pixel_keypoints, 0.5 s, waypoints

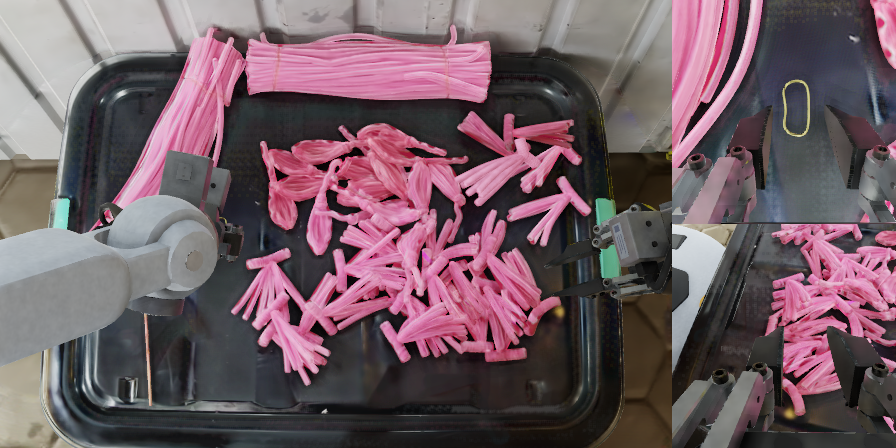R 232 57 1027, -75 32 58, -17 -94 29, 30. L -143 10 1184, 6 -4 100, 98 19 -5, 36. Camera 1150, 0 -30 -95

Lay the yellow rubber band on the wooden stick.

R830529500727616500716547500 L362522505389516505373511504
